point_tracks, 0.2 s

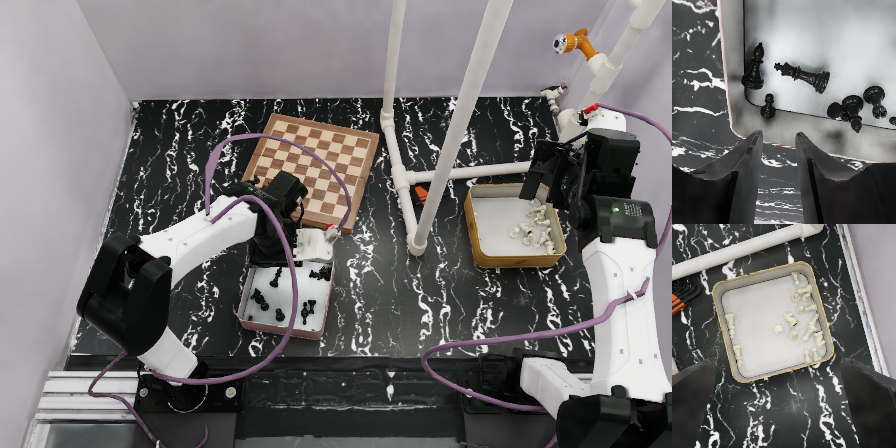R 386 -65 838, 21 -38 90, 97 18 -15, 92. L -137 69 991, 12 40 91, -4 92 -40, 24. Camera 969, -1 -51 -86
0: (577.1, 210.6, 0.730)
1: (527.2, 180.4, 0.846)
2: (594.7, 191.6, 0.830)
10: (251.9, 235.7, 0.882)
11: (267.4, 268.4, 0.982)
12: (269.6, 247.9, 1.000)

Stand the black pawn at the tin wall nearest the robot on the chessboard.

0: (577.0, 210.6, 0.730)
1: (527.0, 180.3, 0.846)
2: (594.6, 191.5, 0.830)
10: (253.7, 238.5, 0.913)
11: (269.2, 269.0, 1.014)
12: (270.5, 248.8, 1.031)
